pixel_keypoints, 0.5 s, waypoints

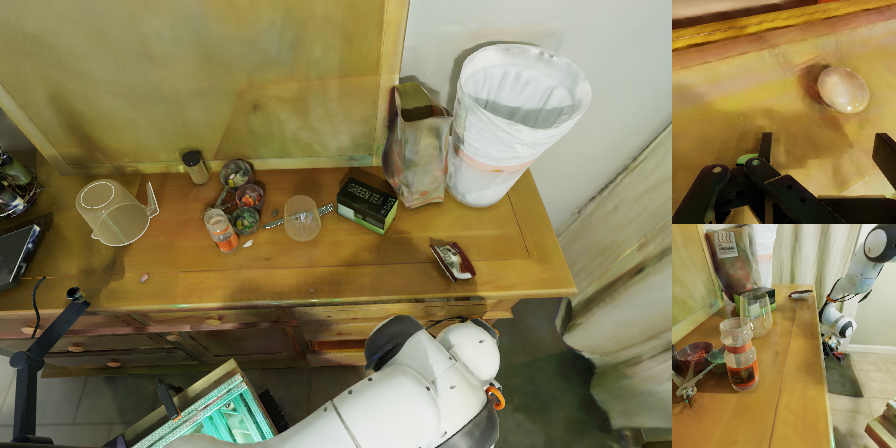R 203 333 1175, -48 -22 85, -86 -5 -50, 75. Camera 820, -1 -52 -85

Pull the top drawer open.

R596703458583667464555672460
